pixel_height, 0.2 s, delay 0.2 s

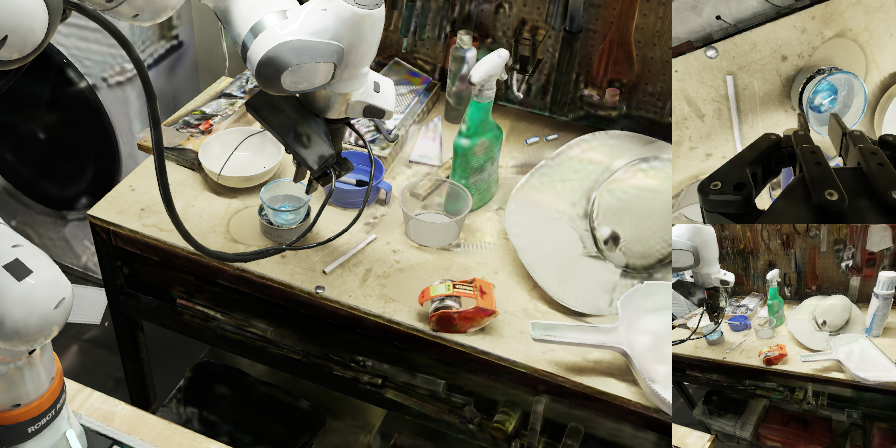R -44 814 1073, -20 96 17, -66 -26 70, 24. Camera 939, 0 64 77, 100 0 0

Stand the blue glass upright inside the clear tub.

R307183122502499498499
